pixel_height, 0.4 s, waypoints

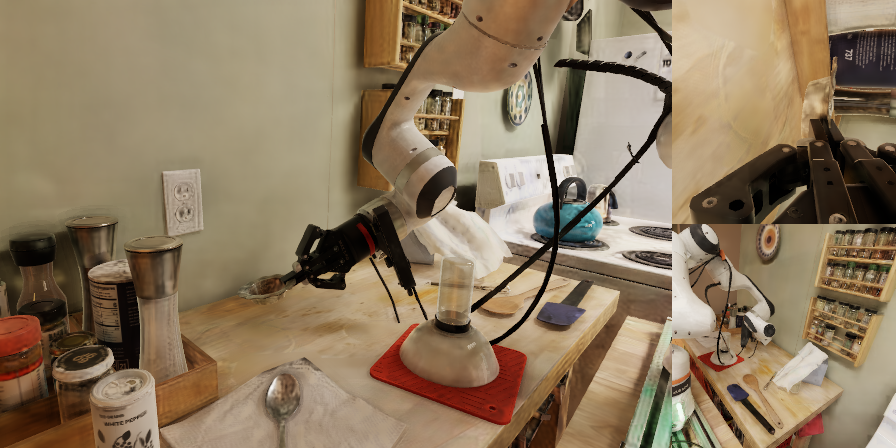R -69 248 632, -80 41 -43, -41 -91 -11, 6. Camera 336, 1 23 97, 100 -3 0

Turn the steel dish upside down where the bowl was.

R290280089423539459494
